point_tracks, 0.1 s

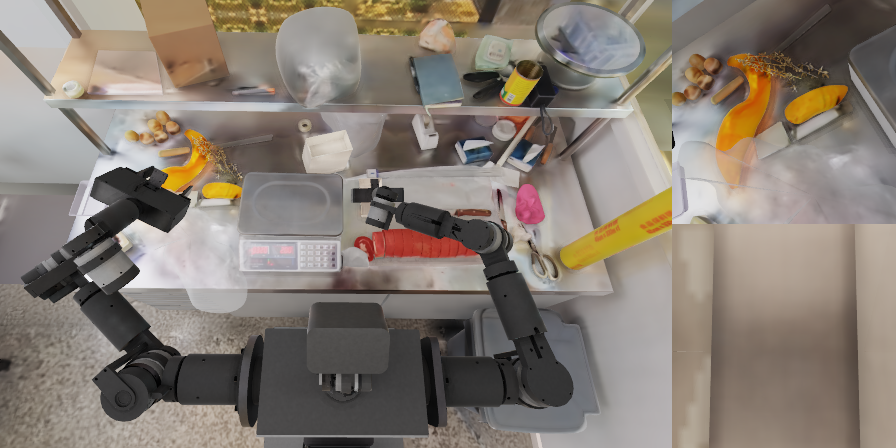R 124 -97 1217, -3 -6 100, 100 -2 3, 77. L -392 -99 818, 1 -41 91, 87 46 20, 86. Camera 1098, 2 -41 -91
0: (376.6, 195.4, 1.098)
1: (357.6, 196.4, 1.216)
2: (385.1, 195.9, 1.219)
10: (142.8, 199.7, 0.709)
11: (190.6, 192.5, 0.828)
12: (147.3, 170.8, 0.807)

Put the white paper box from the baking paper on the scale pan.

0: (377.5, 192.1, 1.079)
1: (358.4, 193.4, 1.198)
2: (385.8, 192.9, 1.201)
